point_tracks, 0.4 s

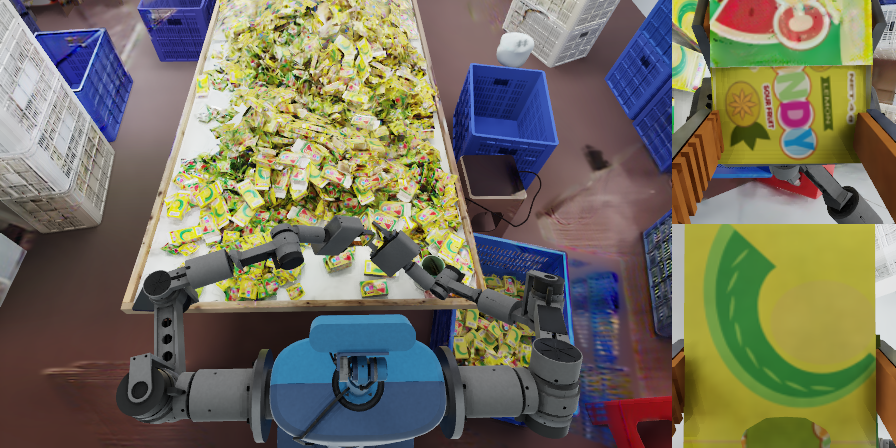R 103 22 1178, -75 -66 -4, -57 61 55, 55. L 84 43 1138, 75 7 66, 56 -60 -57, 47. Camera 1238, 0 -54 -84
0: (398.1, 256.6, 1.183)
1: (376.9, 223.7, 1.157)
2: (361.9, 238.3, 1.199)
10: (333.7, 236.2, 1.059)
11: (370.8, 231.6, 1.119)
12: (357.3, 244.7, 1.157)

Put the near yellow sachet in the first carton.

0: (397.2, 256.8, 1.180)
1: (375.8, 224.1, 1.154)
2: (361.2, 238.2, 1.193)
10: (333.4, 233.8, 1.068)
11: (370.1, 229.6, 1.128)
12: (357.2, 242.2, 1.165)
